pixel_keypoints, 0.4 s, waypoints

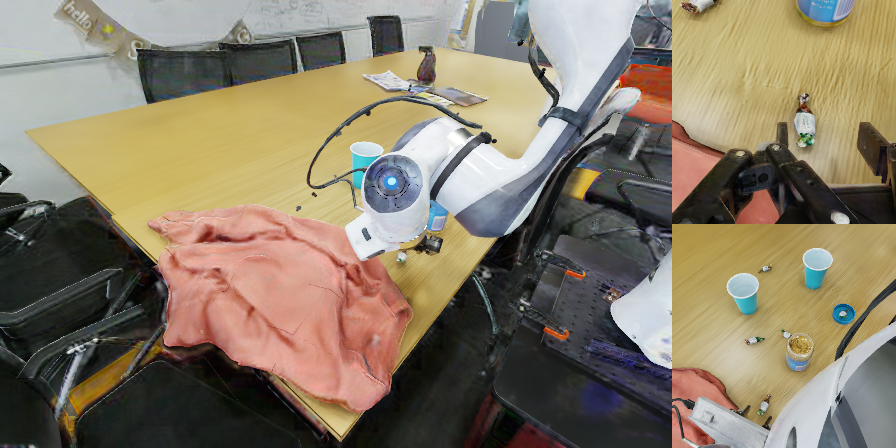R 146 42 717, 24 25 94, 90 30 -31, 55. Camera 533, 5 -80 -60

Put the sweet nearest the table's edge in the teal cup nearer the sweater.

R560540591552543575580558579
